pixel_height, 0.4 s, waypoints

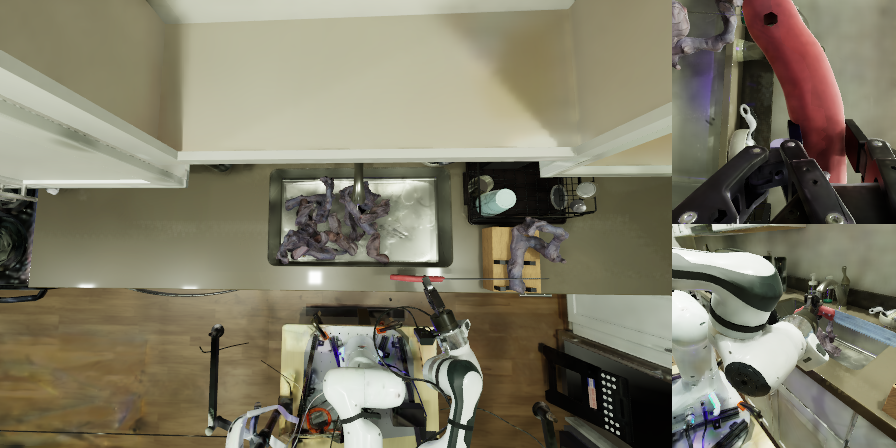R 234 983 -89, -38 3 92, -6 -100 1, 35. Camera 1150, -6 99 10, 100 6 0

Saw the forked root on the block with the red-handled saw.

R426279157501501498465
